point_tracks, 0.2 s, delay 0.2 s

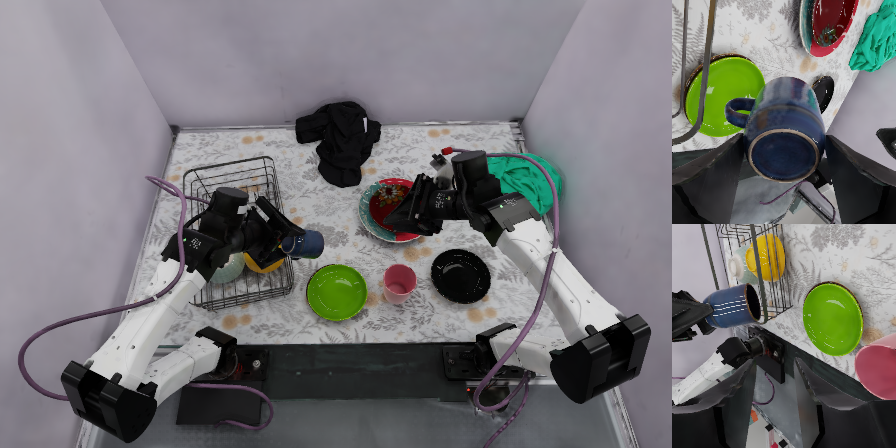R 121 -6 814, -71 -2 70, 64 39 66, 31. L -98 36 844, 48 -11 87, 57 -71 -40, 64. Camera 960, -3 -51 -86
0: (446.6, 222.2, 0.730)
1: (387.3, 216.1, 0.797)
2: (400.7, 225.8, 0.831)
10: (253.7, 249.9, 0.739)
11: (301.0, 226.9, 0.827)
12: (280.5, 254.2, 0.861)

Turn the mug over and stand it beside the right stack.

0: (451.6, 219.6, 0.752)
1: (389.3, 205.7, 0.784)
2: (395.9, 218.3, 0.830)
10: (270.1, 240.2, 0.755)
11: (323.2, 217.4, 0.807)
12: (317.0, 229.4, 0.839)
